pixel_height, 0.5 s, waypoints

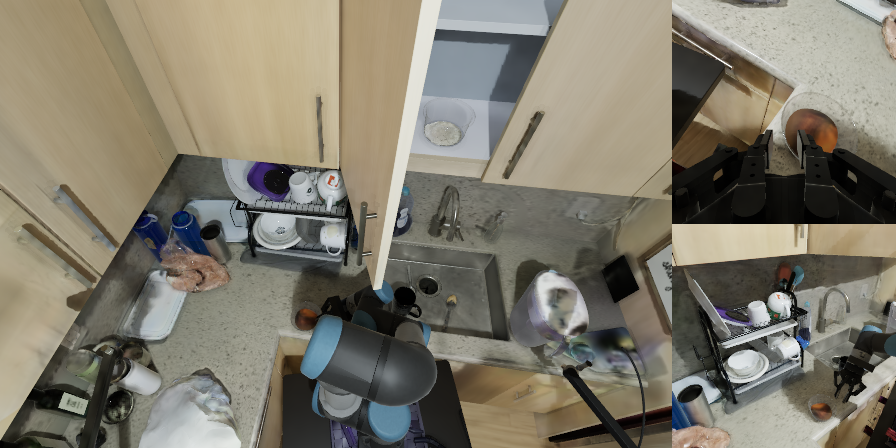R -49 1209 462, -69 72 -8, -35 -23 91, 25. Camera 1300, 0 80 60, 100 0 0

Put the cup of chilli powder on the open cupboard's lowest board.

R312328050500500500501
